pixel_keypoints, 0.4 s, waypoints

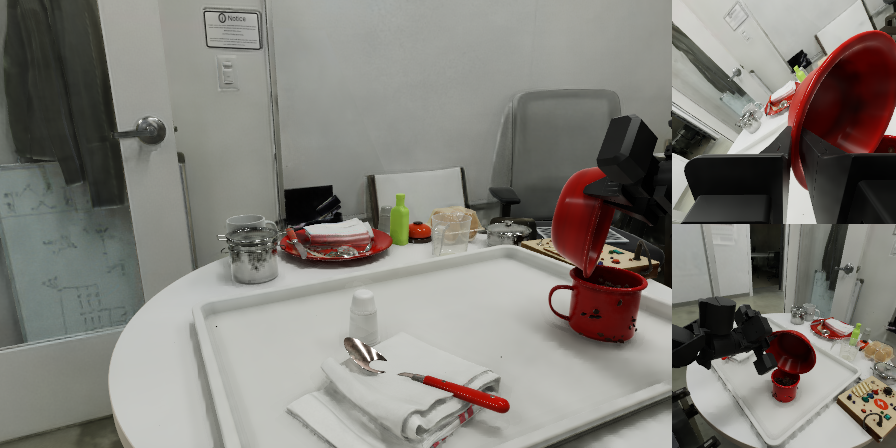R 317 -40 544, -45 0 89, 78 49 39, 3. Camera 321, -3 -97 -26

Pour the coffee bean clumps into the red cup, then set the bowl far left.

R841403530730437528740448522
